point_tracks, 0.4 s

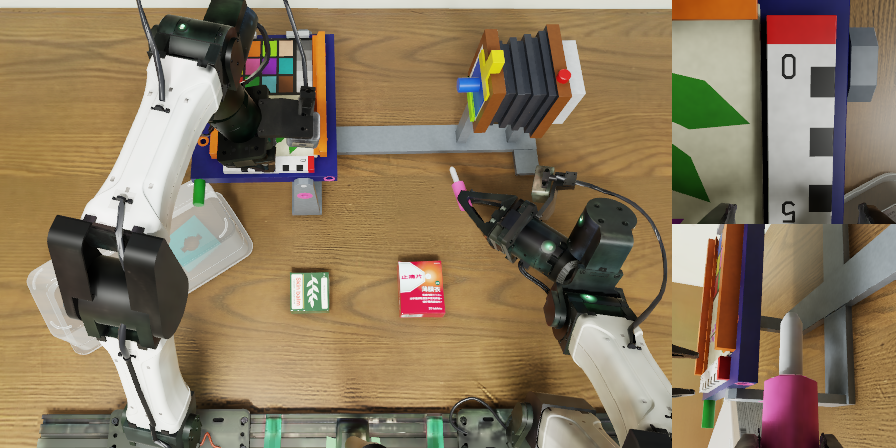R 186 -32 782, -70 -53 48, 37 29 88, 16. L -97 -98 795, 26 32 91, 1 94 -34, 34. Camera 890, 1 -33 -94
0: (545.1, 249.0, 0.725)
1: (467.2, 196.9, 0.766)
2: (471.5, 205.6, 0.798)
10: (230.8, 111.6, 0.686)
11: (266.7, 171.8, 0.786)
12: (267.8, 137.6, 0.804)

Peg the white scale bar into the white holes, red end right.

0: (492.0, 266.5, 0.706)
1: (423.2, 215.1, 0.772)
2: (428.9, 220.6, 0.789)
10: (205.7, 96.6, 0.639)
11: (252.7, 159.0, 0.740)
12: (249.9, 122.6, 0.758)
